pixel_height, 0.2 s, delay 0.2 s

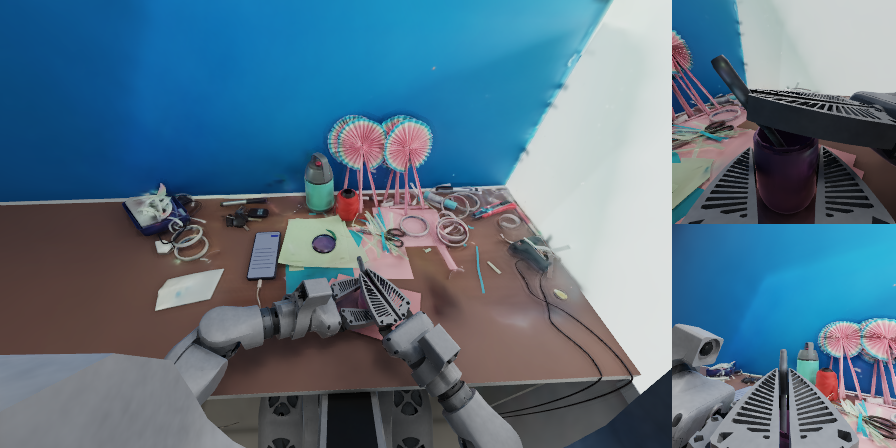R 64 502 307, -55 -20 81, 83 -1 56, 10. L 93 579 301, 89 29 36, 38 -1 -93, 83. Base. Head 0 47. Camera 627, 0 74 68, 100 0 0

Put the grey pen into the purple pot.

R367277125500500500514 L377297048500500500460 B500500500 E500499
